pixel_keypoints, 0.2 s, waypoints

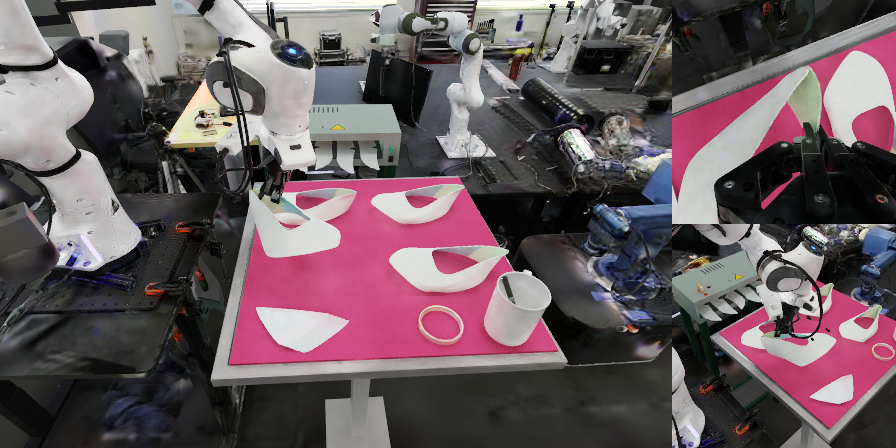R -136 -62 838, -20 60 78, 33 -71 63, 6. Camera 632, 0 -78 -63

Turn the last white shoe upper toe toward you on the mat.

R447401498440463501444455496
